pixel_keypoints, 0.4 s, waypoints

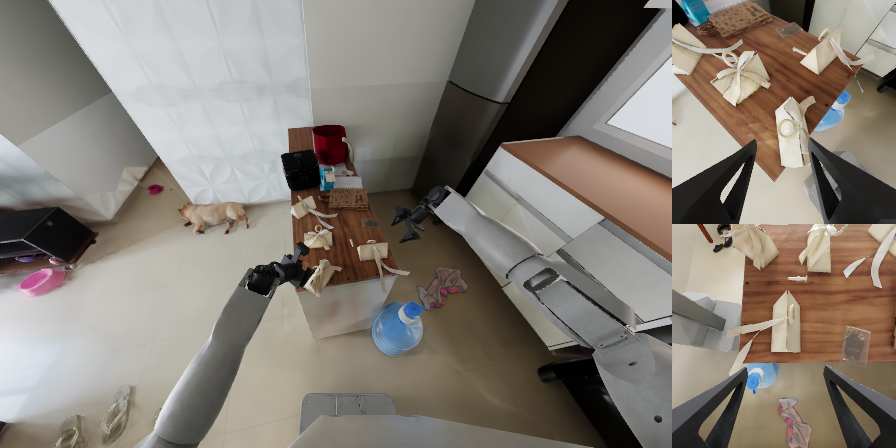R 258 34 834, -57 61 55, -17 -74 65, 89. L -110 161 742, 45 4 89, 77 48 -41, 62. Base. Camera 787, 0 -66 -75

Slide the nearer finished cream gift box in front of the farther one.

R584485500567530495557497505 L451586476482584480463564484 B500500500
